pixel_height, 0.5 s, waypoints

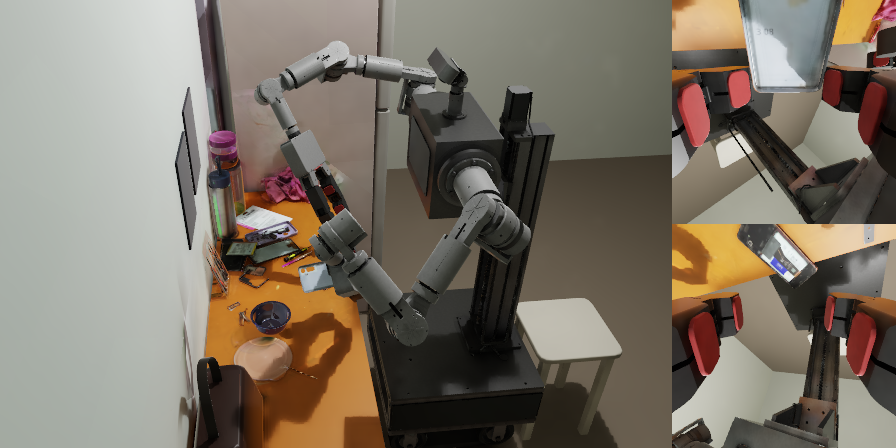R 3 1090 1625, 45 82 -36, 30 24 92, 106. L 54 1111 1388, 19 69 70, -21 -66 72, 63. Camera 1273, 0 56 83, 100 0 0

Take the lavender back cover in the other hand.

R336218201492504496500 L353268175511497500489
